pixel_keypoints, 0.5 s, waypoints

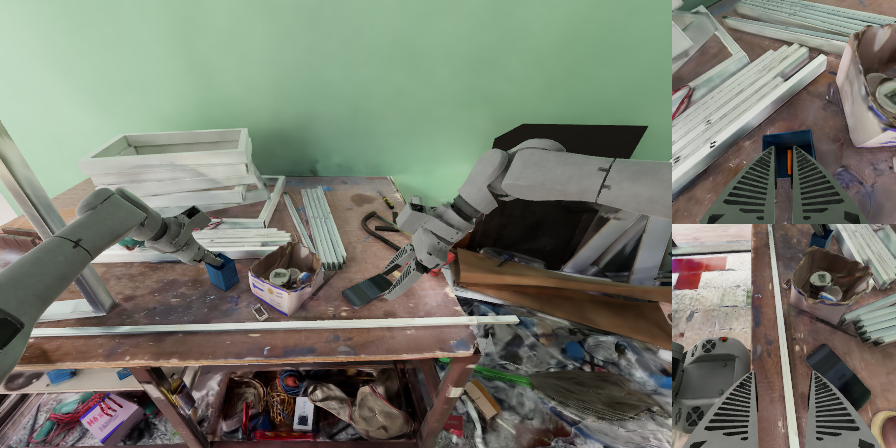R 130 144 665, -51 71 49, 7 -54 84, 71. L -372 111 843, 17 41 90, 79 48 -37, 20. Base. Camera 655, 1 -84 -54

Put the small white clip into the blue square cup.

R585540501555610494551568504 L352520479384548479374536484 B500500500
